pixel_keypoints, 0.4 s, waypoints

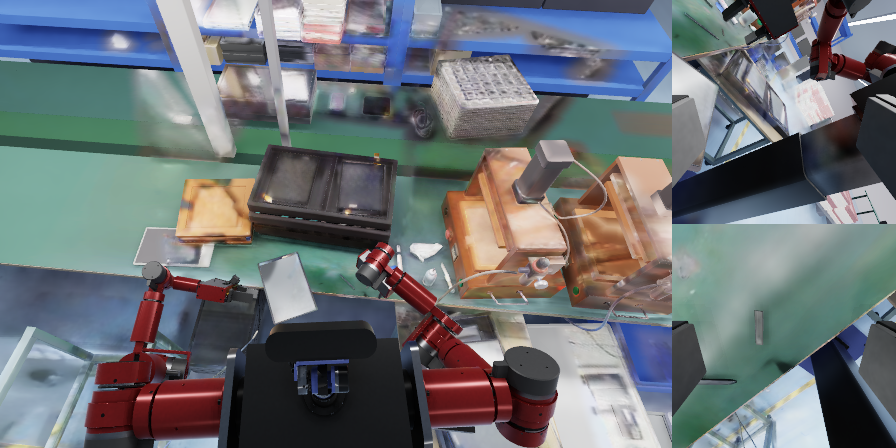R 130 214 1302, -3 49 87, 64 68 -36, 78. L -266 225 1170, 98 17 2, 3 -4 -100, 78. Camera 1253, 0 -54 -84

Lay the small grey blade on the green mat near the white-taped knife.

R536567507526576505541603504 L371603513406610514412608512
